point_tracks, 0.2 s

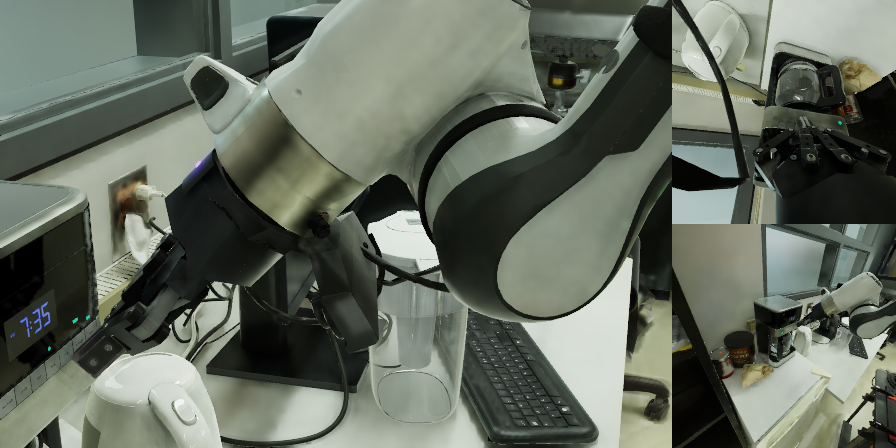R -158 85 571, -69 66 28, -2 38 -93, 0. Camera 543, 0 -94 -34
0: (215.1, 233.7, 0.537)
1: (99.6, 346.3, 0.581)
2: (91.2, 362.0, 0.562)

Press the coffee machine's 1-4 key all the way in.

0: (200.9, 236.3, 0.538)
1: (84.1, 345.5, 0.582)
2: (75.1, 361.5, 0.563)
